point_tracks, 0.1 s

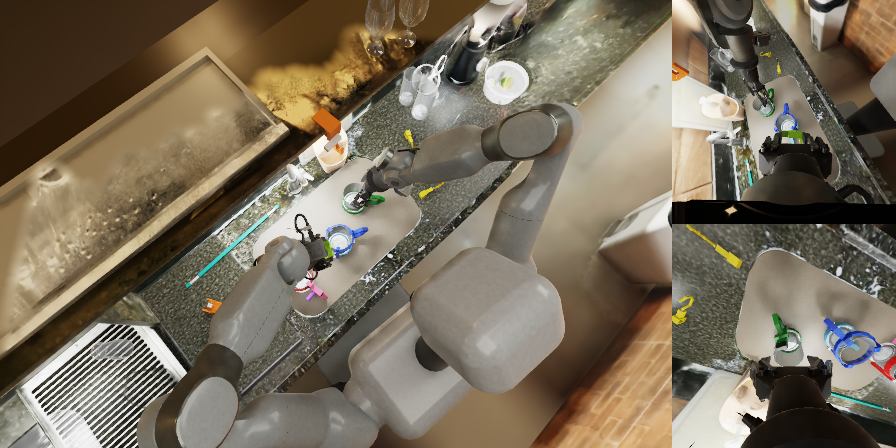R 68 -103 1252, -31 12 94, -40 88 -24, 89. L -22 70 1077, 32 -5 95, 36 93 -7, 48. Camera 1272, 0 -29 -96
0: (371.3, 184.9, 1.139)
1: (363.2, 178.5, 1.265)
2: (350.2, 207.1, 1.239)
10: (312.4, 254.2, 0.963)
11: (332.6, 260.1, 1.075)
12: (324.1, 237.7, 1.079)

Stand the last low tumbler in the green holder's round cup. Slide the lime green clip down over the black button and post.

0: (371.2, 184.9, 1.139)
1: (363.2, 178.5, 1.265)
2: (350.2, 207.2, 1.239)
10: (308.0, 249.1, 0.975)
11: (326.4, 247.7, 1.087)
12: (323.7, 239.9, 1.088)
